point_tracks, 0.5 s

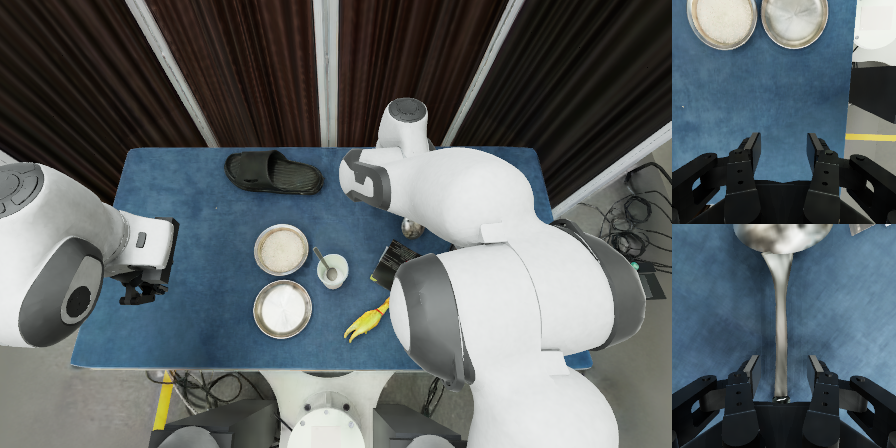R 130 -86 965, 0 37 93, -81 54 -21, 42. L -309 88 645, 1 37 93, -2 93 -37, 42. Camera 893, 0 -37 -93
0: (391.4, 168.0, 0.853)
1: (394.1, 185.3, 0.972)
2: (375.8, 197.5, 0.958)
10: (124.5, 254.1, 0.534)
11: (157.9, 291.4, 0.634)
12: (164.9, 257.2, 0.657)

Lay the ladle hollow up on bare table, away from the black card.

0: (390.8, 167.7, 0.859)
1: (393.5, 184.8, 0.977)
2: (375.5, 196.9, 0.964)
10: (124.6, 254.0, 0.534)
11: (157.8, 291.4, 0.634)
12: (164.9, 257.2, 0.657)
